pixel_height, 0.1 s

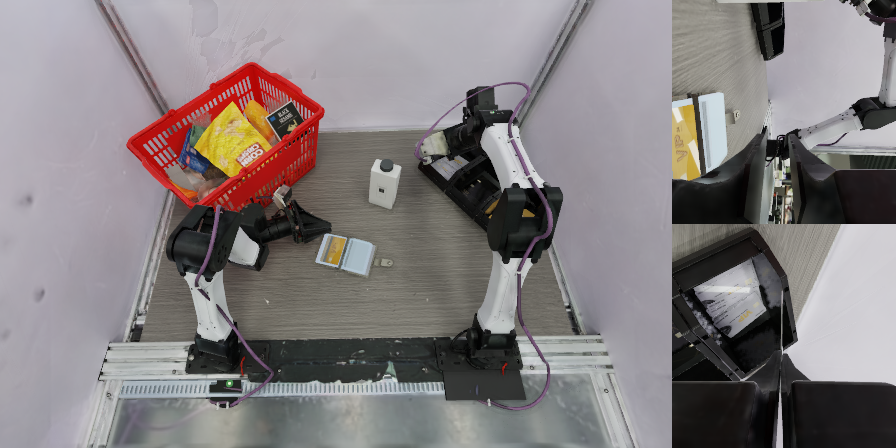R 301 780 712, -26 82 50, -34 -57 75, 1. L -56 845 487, 93 6 37, 7 -100 0, 19. Camera 952, -3 86 50, 100 3 0

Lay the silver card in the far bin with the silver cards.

R458140165491508496499 L325225106500500500501
